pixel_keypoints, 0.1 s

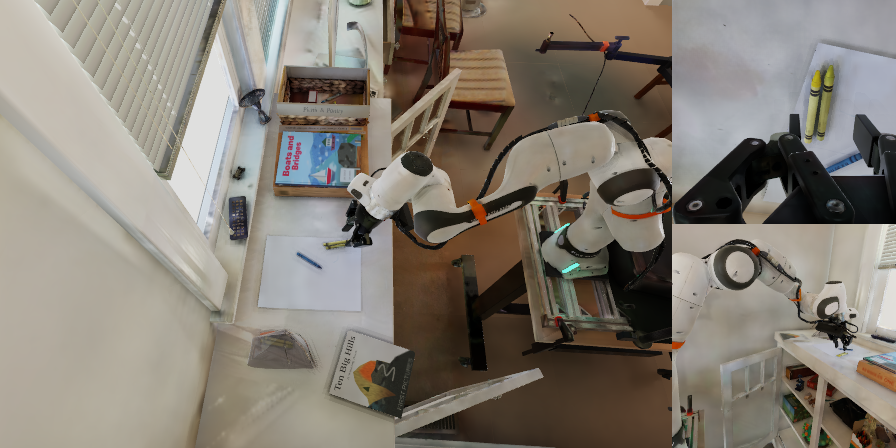R 34 35 1076, -41 48 77, 19 87 -45, 44. Camera 1024, 1 -46 -89

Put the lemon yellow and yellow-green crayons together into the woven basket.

R524496521503514516506538520
